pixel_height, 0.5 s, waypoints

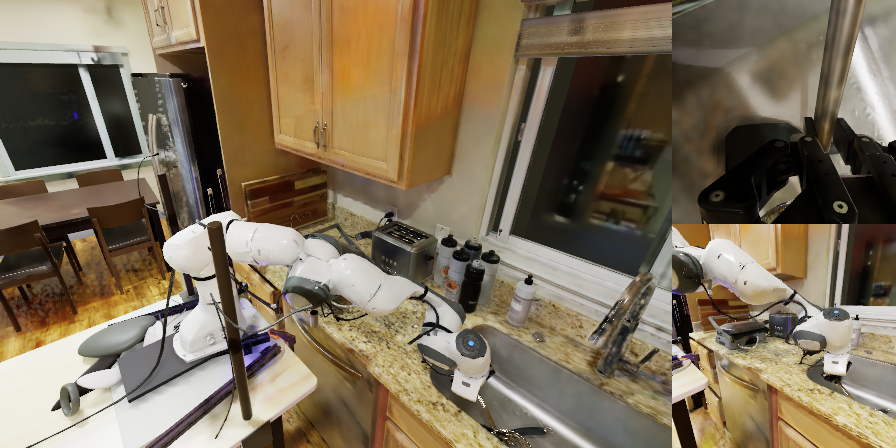R 437 892 670, 32 88 35, 91 -38 12, 18. Camera 1089, 0 44 90, 100 0 0

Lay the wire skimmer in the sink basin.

R472389172500498498483
